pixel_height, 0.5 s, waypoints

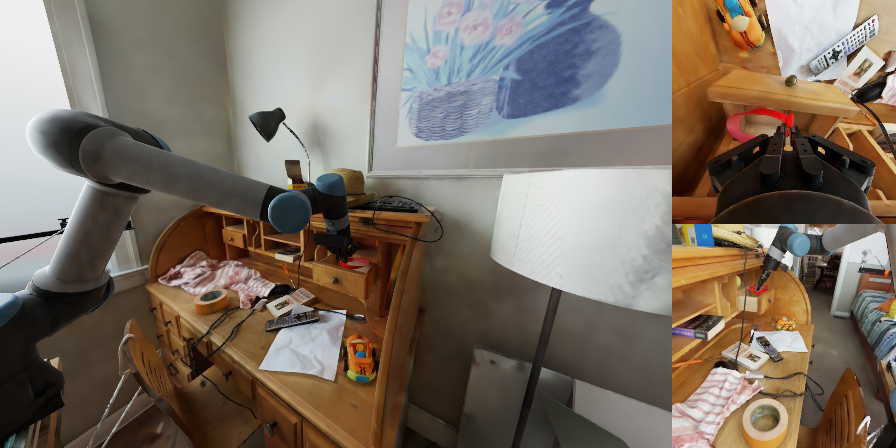R 26 254 622, 14 90 42, -93 -2 36, 7. Camera 509, 0 21 98, 100 0 0

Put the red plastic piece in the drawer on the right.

R345268211500502502493
